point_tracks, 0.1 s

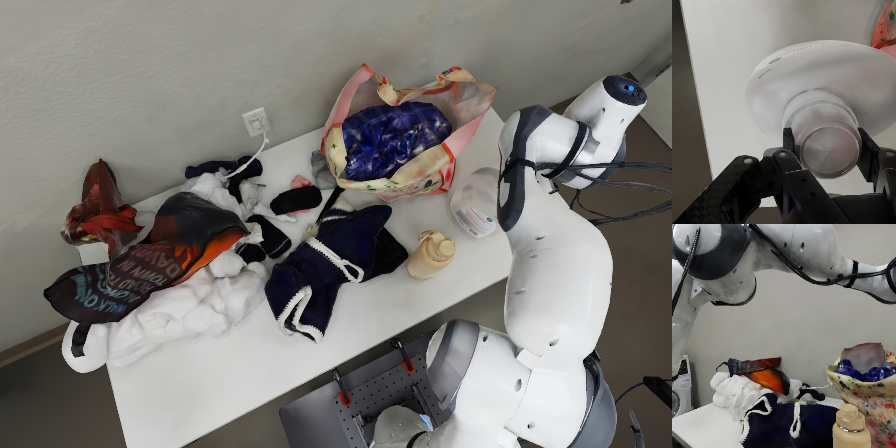R 455 -101 863, 1 32 95, -39 -87 30, 46. Camera 1081, 0 -33 -94
0: (544.7, 159.8, 0.749)
1: (525.0, 194.9, 0.853)
2: (510.4, 172.8, 0.873)

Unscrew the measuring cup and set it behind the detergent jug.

0: (566.3, 158.3, 0.732)
1: (538.0, 187.9, 0.841)
2: (533.4, 178.8, 0.849)
